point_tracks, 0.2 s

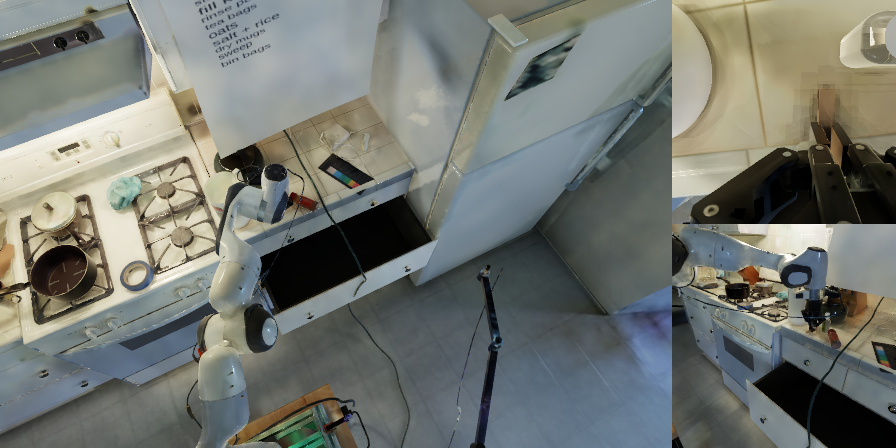R -227 -43 1607, -14 32 94, 94 -25 23, 10. Camera 1436, 0 -46 -89
0: (275.4, 200.4, 1.495)
1: (271.2, 213.5, 1.604)
2: (279.0, 211.5, 1.611)

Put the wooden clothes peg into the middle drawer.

0: (276.8, 204.5, 1.445)
1: (273.8, 217.6, 1.555)
2: (279.2, 216.2, 1.559)
